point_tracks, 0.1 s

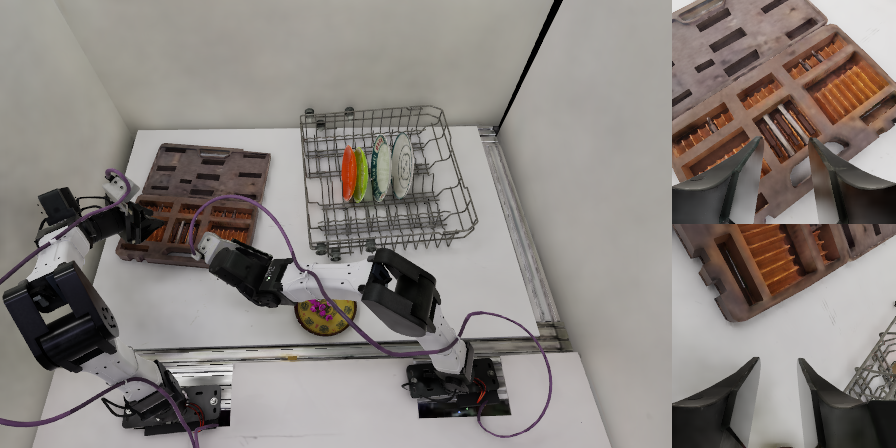R -202 82 985, -41 -31 86, 50 -86 -7, 31. L -432 -16 975, 58 -38 72, 77 55 -33, 39. Camera 984, 2 -53 -85
0: (264.7, 279.7, 0.882)
1: (246.2, 267.5, 0.987)
2: (256.5, 249.2, 0.983)
10: (102.9, 237.7, 0.889)
11: (161.0, 224.1, 0.965)
12: (145.4, 210.4, 0.985)

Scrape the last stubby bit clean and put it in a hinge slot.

0: (282.4, 289.2, 0.832)
1: (258.7, 275.6, 0.934)
2: (272.2, 254.0, 0.931)
10: (102.9, 237.6, 0.889)
11: (161.1, 224.1, 0.965)
12: (145.3, 210.2, 0.985)
